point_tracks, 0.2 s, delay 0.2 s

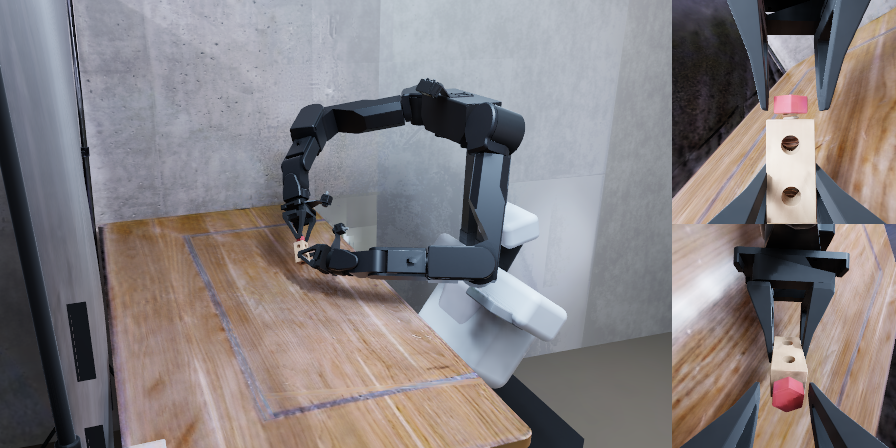R -97 37 1884, 12 90 -42, -44 -33 -84, 37. L -88 88 1855, -84 -12 52, 47 31 83, 29. Camera 798, 0 -94 -34
0: (297.6, 199.3, 1.934)
1: (306.3, 240.2, 1.908)
2: (296.5, 233.7, 1.860)
10: (341.0, 262.3, 1.792)
11: (308.8, 258.2, 1.875)
12: (299.9, 253.4, 1.835)

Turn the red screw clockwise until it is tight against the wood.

0: (296.3, 199.7, 1.932)
1: (302.0, 238.5, 1.890)
2: (298.3, 236.3, 1.874)
10: (341.3, 262.8, 1.792)
11: (306.6, 257.4, 1.864)
12: (302.9, 255.5, 1.847)
